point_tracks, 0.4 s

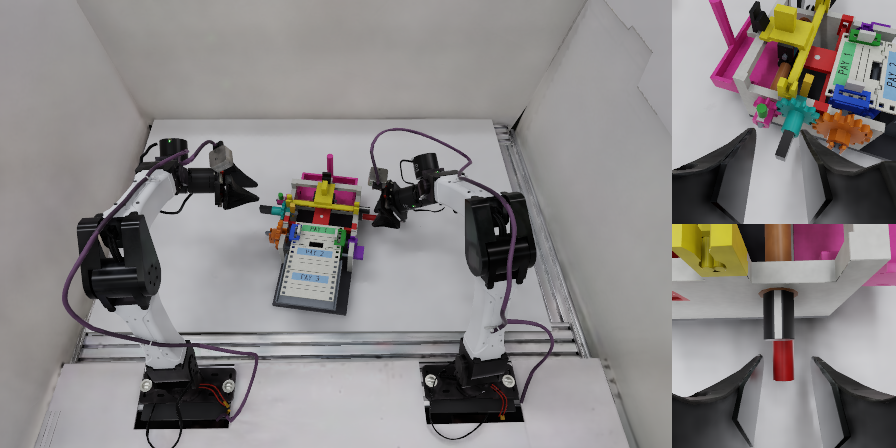R 105 -22 1065, -81 20 55, 14 -84 52, 37. L -195 -82 960, 95 -5 31, 21 84 -51, 37. Camera 946, 0 -53 -85
0: (418.2, 205.3, 0.999)
1: (375.0, 225.0, 1.050)
2: (377.0, 206.9, 1.080)
10: (200.0, 190.5, 0.923)
11: (254.8, 199.3, 0.946)
12: (252.2, 180.0, 0.975)

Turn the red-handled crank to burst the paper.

0: (418.1, 205.7, 0.999)
1: (375.7, 219.4, 1.060)
2: (376.4, 213.1, 1.071)
10: (200.0, 190.3, 0.922)
11: (254.8, 199.3, 0.946)
12: (252.2, 179.9, 0.975)
